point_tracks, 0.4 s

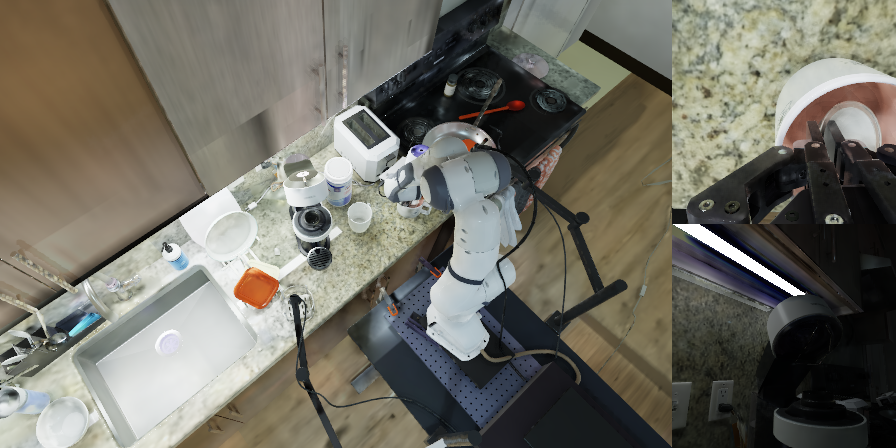R 289 -81 1729, 1 47 88, 71 -62 32, 9. Camera 1556, -1 -47 -89
0: (412.2, 187.5, 1.623)
1: (405.6, 206.0, 1.724)
2: (410.3, 201.7, 1.734)

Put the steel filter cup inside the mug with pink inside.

0: (412.6, 187.3, 1.629)
1: (406.7, 205.1, 1.732)
2: (409.9, 202.0, 1.738)
